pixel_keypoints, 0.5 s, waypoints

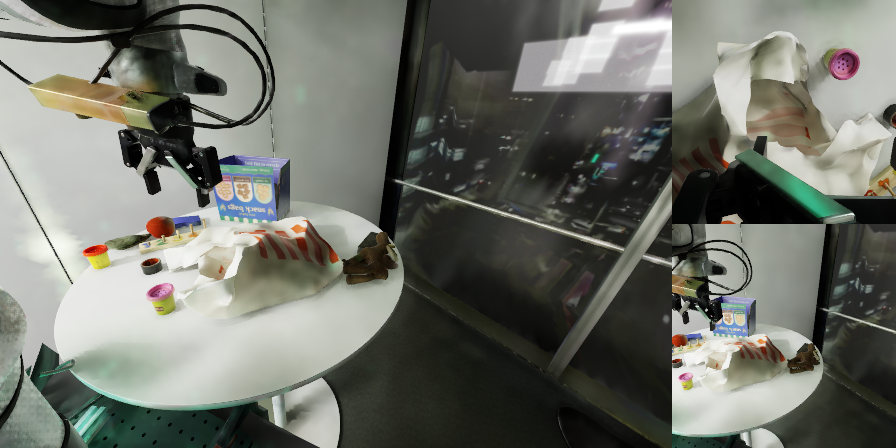R -273 -43 422, -18 82 54, -97 -24 5, 88. Camera 426, 4 -90 -43

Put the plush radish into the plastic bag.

R317384834353465793324451821
